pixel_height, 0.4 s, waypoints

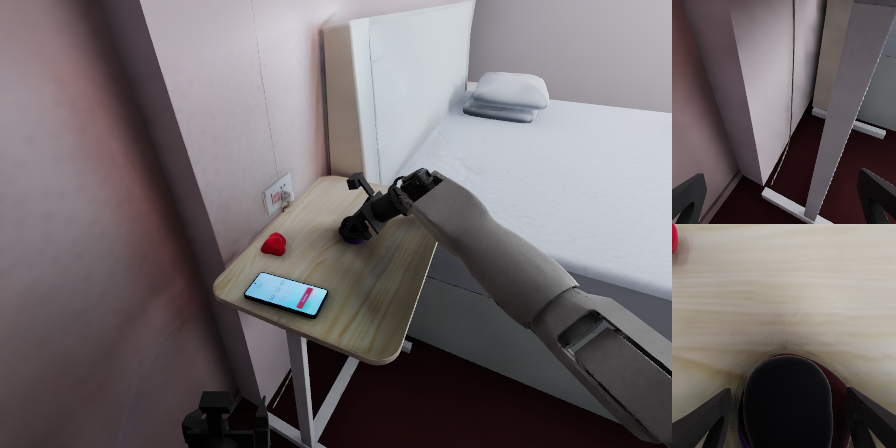R 43 485 676, -64 69 35, 48 0 88, 69. L -178 615 301, 1 33 94, 100 0 -1, 89. Base. Camera 520, 0 58 81, 100 0 0

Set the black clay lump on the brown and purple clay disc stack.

R357220058500500499521
